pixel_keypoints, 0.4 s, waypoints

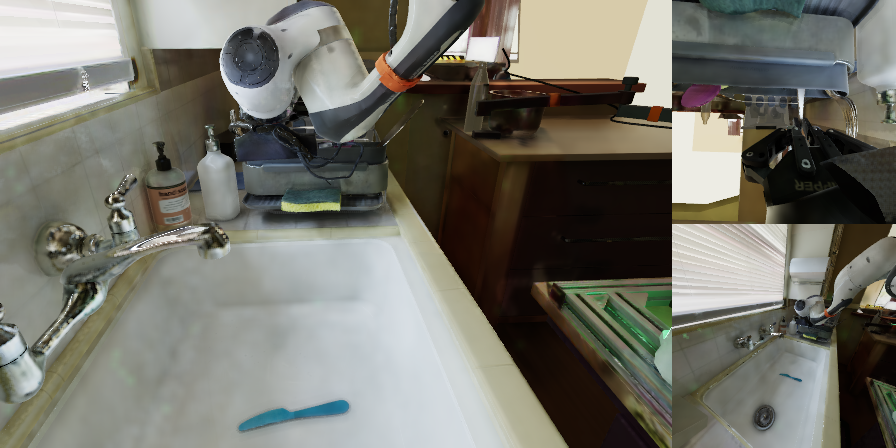R -119 -216 781, -5 -7 100, -100 5 -5, 8. Camera 539, 0 -90 -44

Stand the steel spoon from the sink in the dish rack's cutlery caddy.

R441346513452366511442365511
